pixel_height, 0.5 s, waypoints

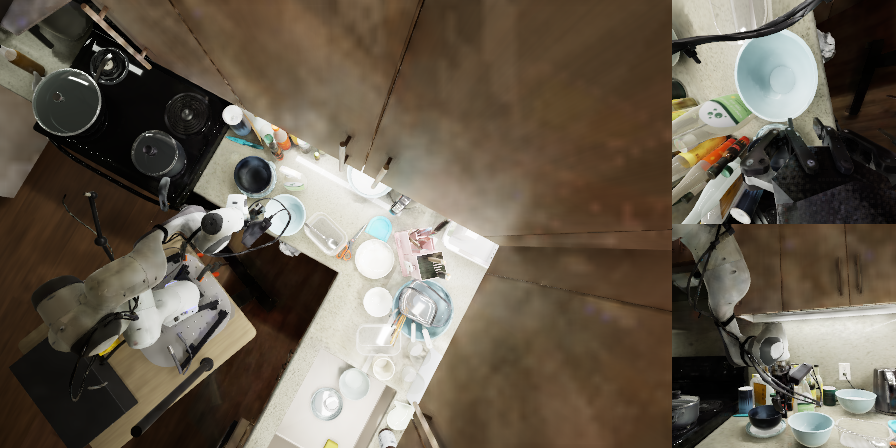R -322 1272 115, 19 97 18, -71 26 -65, 41. Camera 1555, 0 100 6, 100 0 0

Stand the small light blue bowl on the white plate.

R265228275500510500499
